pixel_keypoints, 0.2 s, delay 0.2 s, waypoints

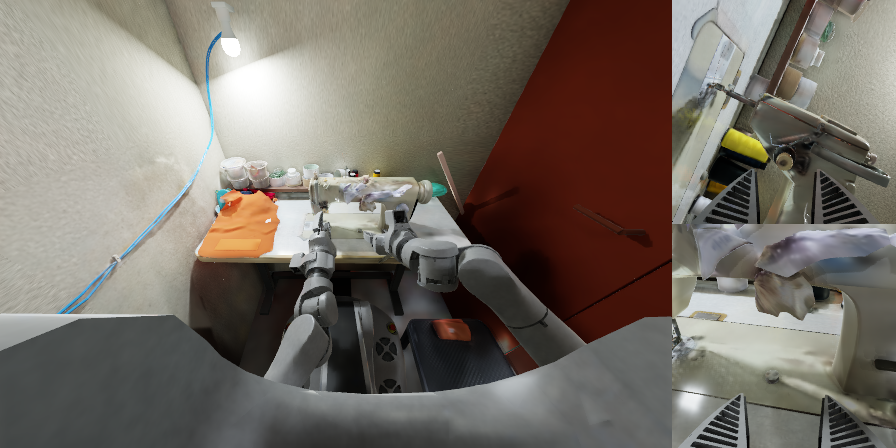R 140 33 683, -15 -12 98, 98 -11 14, 60. L -45 -14 685, 0 -63 77, -42 -70 -57, 46. Base. Camera 544, 0 -78 -63

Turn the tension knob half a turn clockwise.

R552523500527515499550512501 L486525519485483521492499511 B500500500
